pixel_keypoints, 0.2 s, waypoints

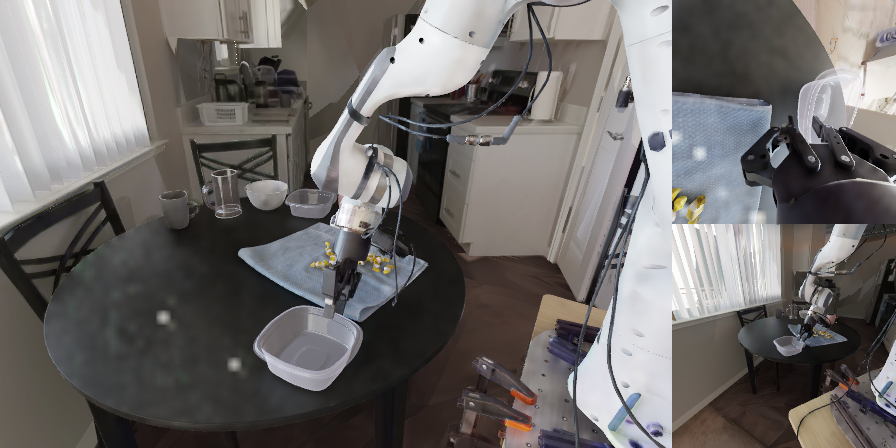R -4 179 731, -26 96 -7, -42 -18 -89, 39. Camera 509, 0 -91 -41

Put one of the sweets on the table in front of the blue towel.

R518511505510596511496596505
